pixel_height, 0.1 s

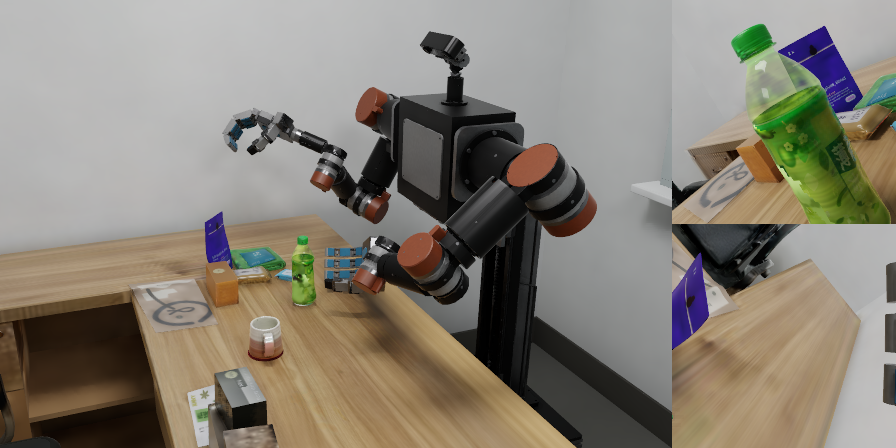R -286 543 2178, -52 72 -46, 67 2 -74, 68, tips -100 -56 142, -118 -139 144, -91 -155 141, -63 -171 138. L -18 814 1823, -100 0 -4, -4 0 100, 113, tips -104 46 145, -139 178 140, -110 194 139, -80 208 137. Camera 914, 0 34 94, 100 0 0

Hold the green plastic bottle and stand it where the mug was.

R244155364500484492502t500500500m500500500r500500500 L329274100500500500503t500500500i500500500m500500500r500500500
